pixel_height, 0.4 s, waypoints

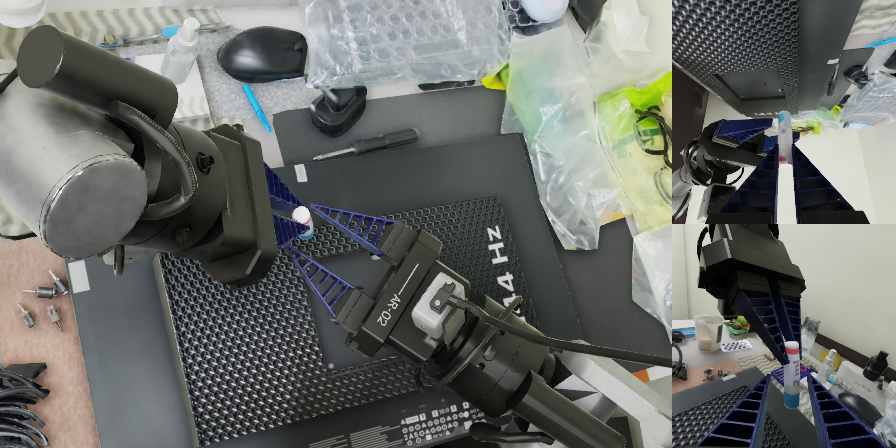R 215 687 225, -87 1 50, 48 -25 84, 40. L 199 664 227, 71 69 14, -19 0 98, 15. Camera 847, 32 90 31, 94 -33 0

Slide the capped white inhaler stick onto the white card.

R332247160500500499501 L273192174498493503485
